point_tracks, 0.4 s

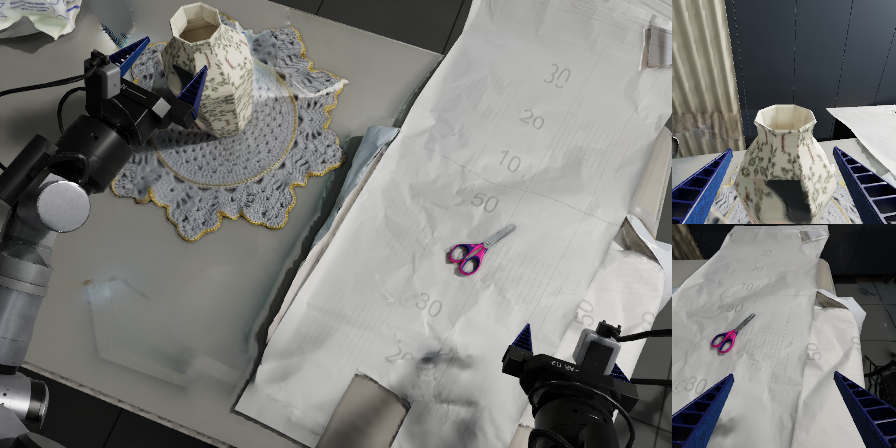R 317 162 899, 24 -53 82, 95 29 -9, 103. L -239 -246 953, 50 -81 31, 87 46 -19, 102. Camera 1053, 0 -36 -93
0: (570.2, 406.2, 0.801)
1: (521.6, 327.0, 0.904)
2: (609.1, 354.6, 0.894)
10: (124.5, 118.4, 0.916)
11: (208.0, 73.6, 0.941)
12: (139.8, 39.7, 0.965)

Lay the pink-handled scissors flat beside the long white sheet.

10: (116.0, 129.4, 0.907)
11: (200.9, 84.2, 0.932)
12: (131.9, 49.3, 0.956)
